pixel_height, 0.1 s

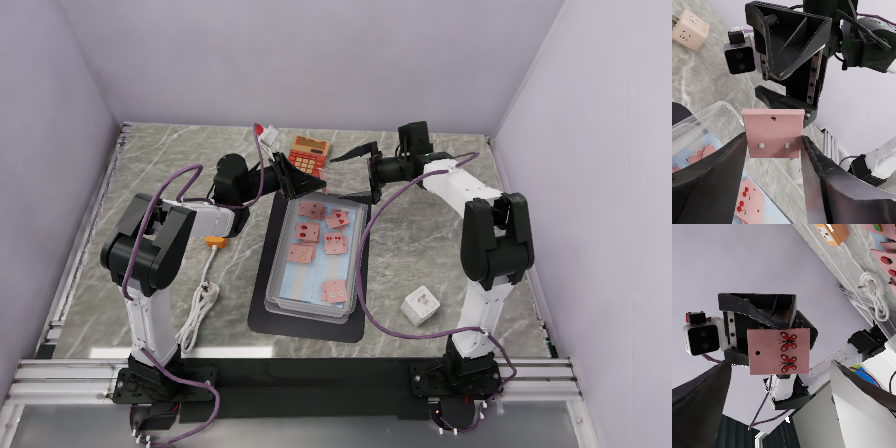R 58 731 588, -90 42 13, 22 69 -69, 78. L 6 723 575, 91 -8 40, 22 -72 -66, 43. Camera 933, 6 84 54, 100 -7 0

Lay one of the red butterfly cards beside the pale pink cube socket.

R339178203500501500501 L317180210500500500495
